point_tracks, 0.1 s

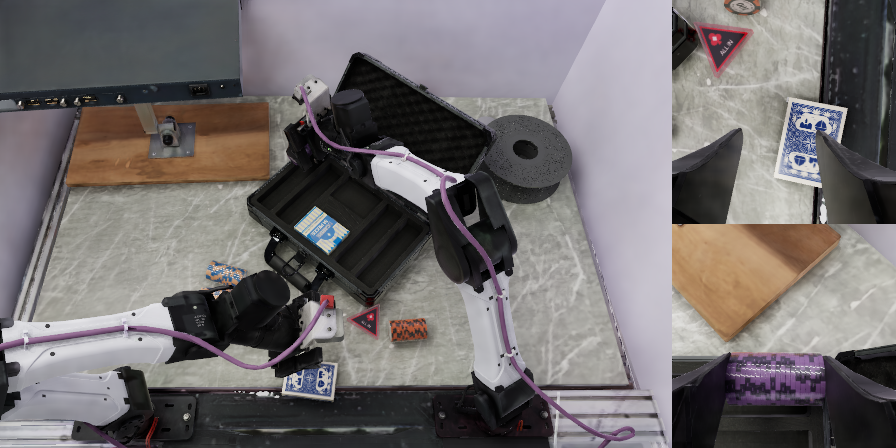R -69 -171 1079, -69 -32 65, 66 -66 37, 67. L -35 201 873, 76 27 59, 7 87 -48, 57. Camera 958, 2 -51 -86
0: (343.0, 154.0, 1.001)
1: (287.3, 153.2, 1.063)
2: (316.4, 127.6, 1.095)
10: (253.0, 335.0, 0.802)
11: (316.1, 369.0, 0.854)
12: (313.9, 323.0, 0.891)

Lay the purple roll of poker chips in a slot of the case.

0: (350.2, 151.5, 0.974)
1: (294.4, 146.4, 1.036)
2: (319.5, 124.0, 1.062)
10: (253.0, 335.0, 0.802)
11: (316.1, 368.9, 0.854)
12: (314.0, 323.1, 0.891)
